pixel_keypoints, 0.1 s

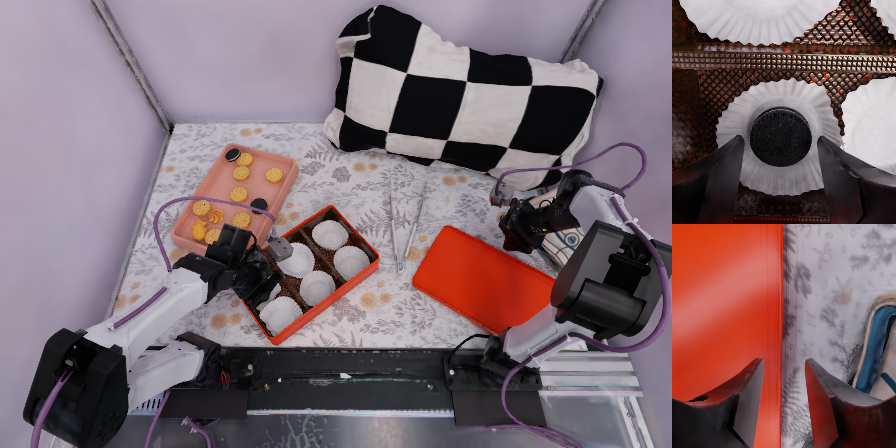R 417 39 877, -40 20 90, 55 -73 40, 34. L -180 152 871, 39 18 90, 64 66 -40, 53. Camera 857, -2 -51 -86

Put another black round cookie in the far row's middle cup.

R718511500667535502674513498 L390587479431605483416575480
